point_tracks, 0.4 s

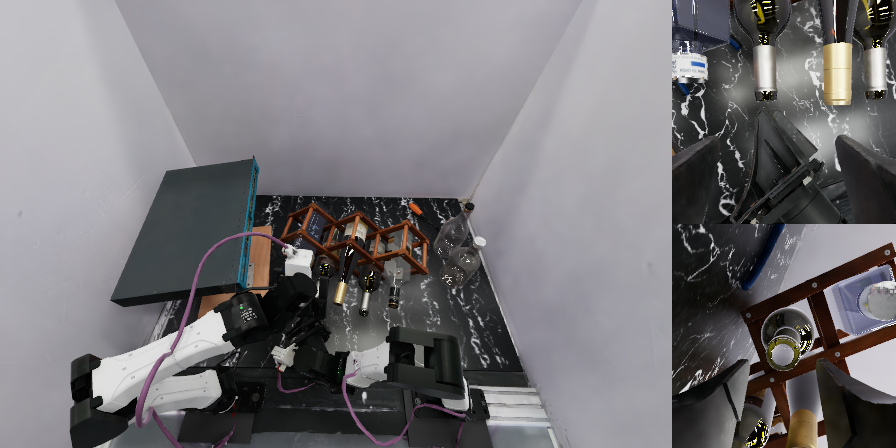R -71 263 804, -40 -50 77, -37 -68 -63, 53. L -74 188 700, 26 -16 95, 96 11 -25, 86. Camera 875, 3 -63 -78
0: (327.5, 345.0, 0.711)
1: (317.4, 316.9, 0.827)
2: (307.2, 305.4, 0.781)
10: (288.1, 318.5, 0.586)
11: (327.1, 299.4, 0.687)
12: (289.2, 292.2, 0.713)

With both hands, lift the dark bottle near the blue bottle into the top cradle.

0: (322.8, 343.1, 0.718)
1: (314.2, 316.5, 0.835)
2: (301.7, 305.9, 0.791)
10: (288.0, 318.5, 0.586)
11: (326.9, 299.5, 0.687)
12: (289.3, 292.3, 0.713)
